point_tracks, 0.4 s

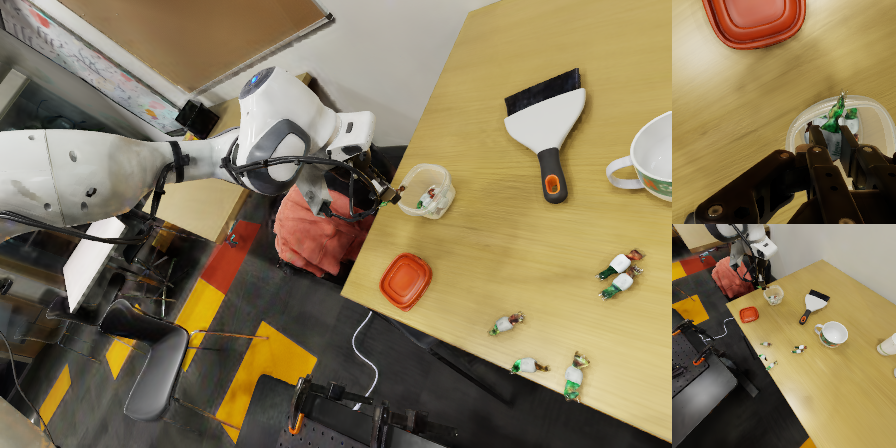R 111 -57 739, 66 43 62, -35 -56 75, 15. Camera 631, -67 -44 -59
0: (354.0, 163.8, 0.664)
1: (395.8, 200.1, 0.725)
2: (387.7, 191.3, 0.752)

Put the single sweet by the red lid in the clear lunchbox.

0: (370.3, 143.4, 0.711)
1: (408.3, 177.3, 0.774)
2: (402.5, 174.7, 0.790)
